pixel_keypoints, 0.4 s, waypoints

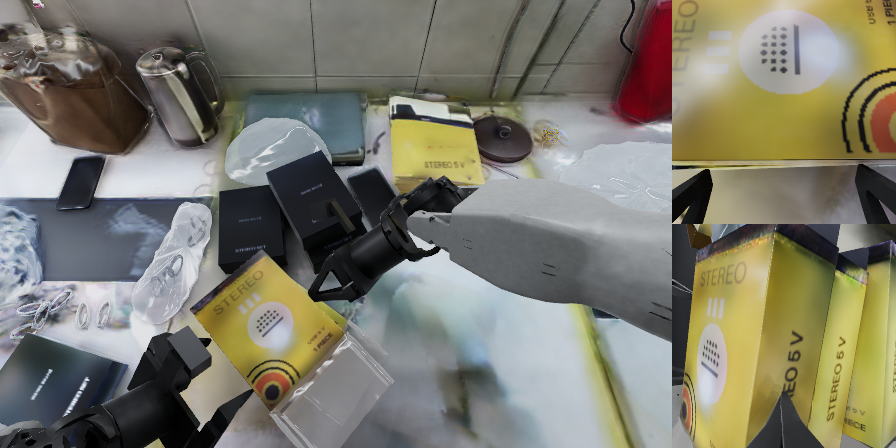R -28 101 499, -74 56 38, 37 -15 92, 0. L -149 193 452, 50 -7 86, 71 61 -36, 89. Camera 639, -1 -49 -87

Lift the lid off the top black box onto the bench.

R565489539500556545504551543 L256780353397753382345649394
